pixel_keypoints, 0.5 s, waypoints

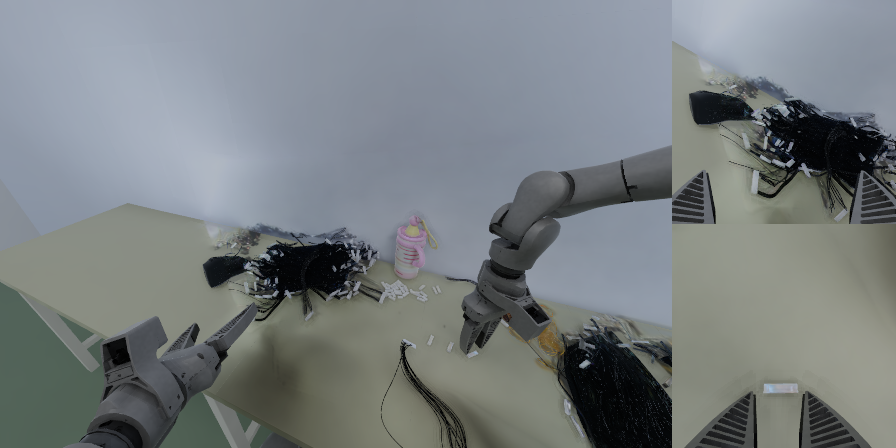R 336 297 605, 1 86 51, -94 18 -30, 38. L -225 191 494, 2 -16 99, 94 -34 -8, 119. Base. Camera 589, 0 -86 -50

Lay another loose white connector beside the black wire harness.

R661612510656664490635663524 L352705500 B500500500
